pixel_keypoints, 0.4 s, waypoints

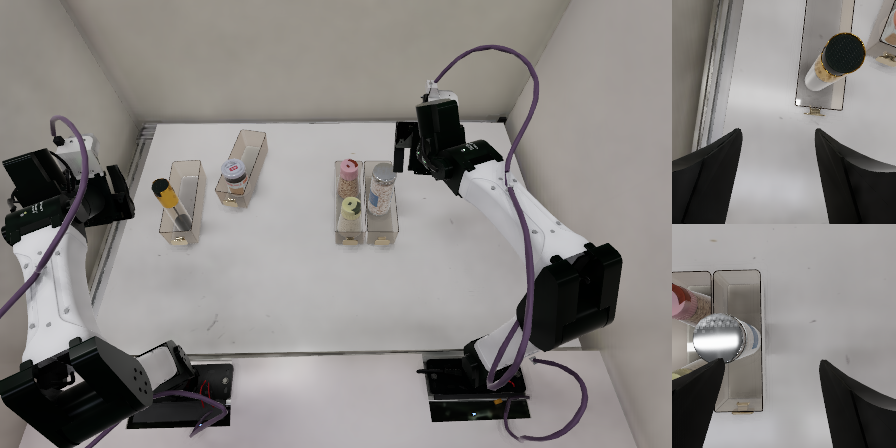R 183 -140 821, 1 -34 94, 100 4 0, 82. L -445 -35 744, -16 -29 94, 98 -17 11, 64. Camera 849, 1 -52 -85

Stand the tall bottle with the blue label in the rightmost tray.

R606434506570418510618423505 L251500500303469501255480500
